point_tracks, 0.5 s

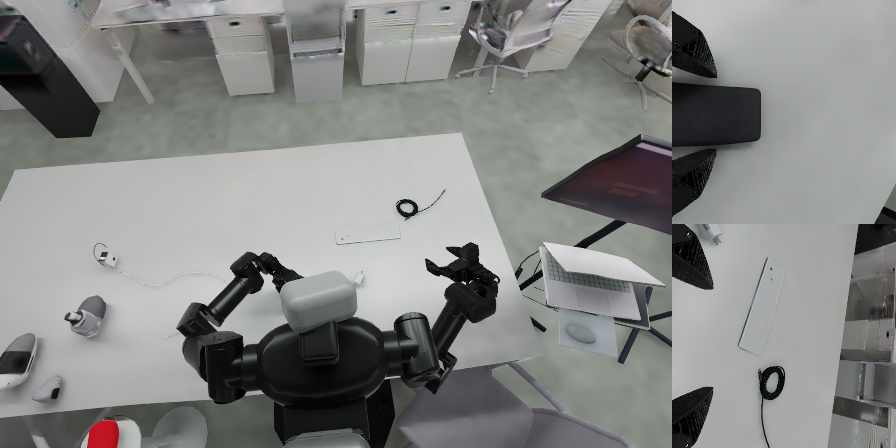R 372 109 1282, -40 -34 85, 88 -41 24, 92. L -139 313 1424, 47 69 55, -60 71 -37, 71. Camera 1415, -2 -48 -88
0: (457.0, 267.3, 1.180)
1: (422.5, 259.4, 1.269)
2: (446.7, 246.5, 1.296)
10: (287.0, 281.8, 1.358)
11: (295.7, 307.6, 1.407)
12: (309.6, 290.4, 1.441)

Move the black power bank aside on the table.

10: (285.7, 281.0, 1.342)
11: (296.4, 305.0, 1.395)
12: (307.0, 291.8, 1.421)
